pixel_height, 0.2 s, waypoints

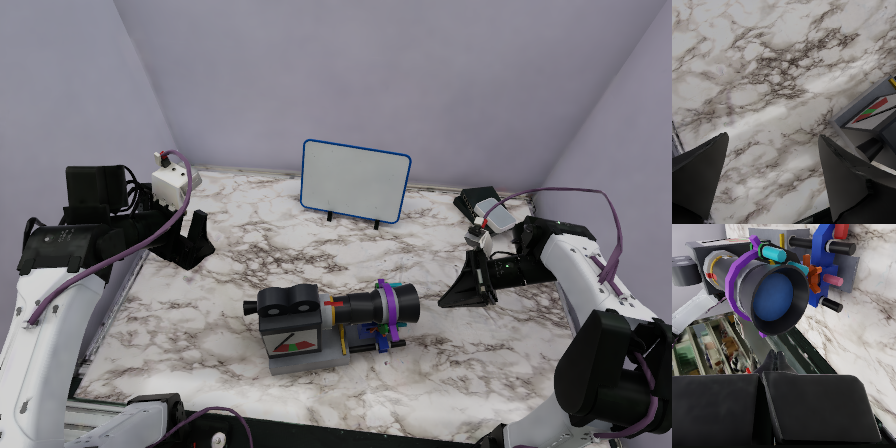R 237 615 318, -84 53 11, 54 84 7, 0. L -250 524 390, 40 60 70, 87 1 -50, 81. Camera 810, 2 78 63, 100 -3 0

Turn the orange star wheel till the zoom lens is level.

R438295168498504521500 L193236286500500500499
